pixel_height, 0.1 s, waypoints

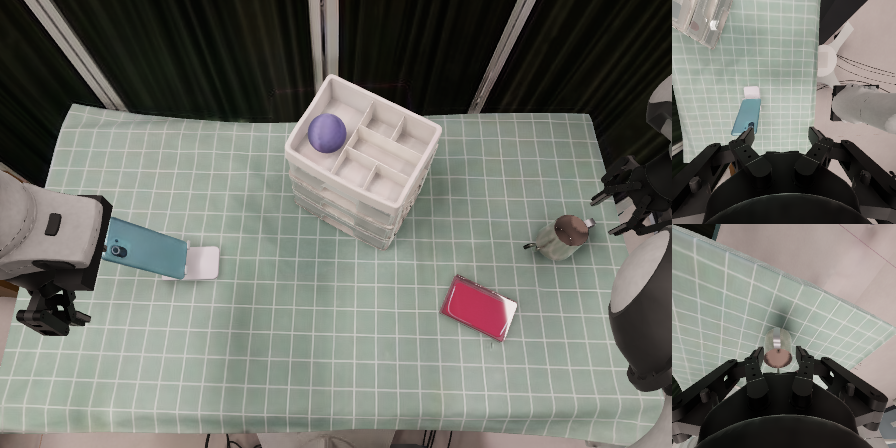R 490 763 321, -31 94 -13, 36 -1 -93, 51. L -308 569 146, 0 100 -3, -2 -3 -100, 85. Camera 878, 0 93 37, 100 0 0

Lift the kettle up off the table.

R596220067500497500501
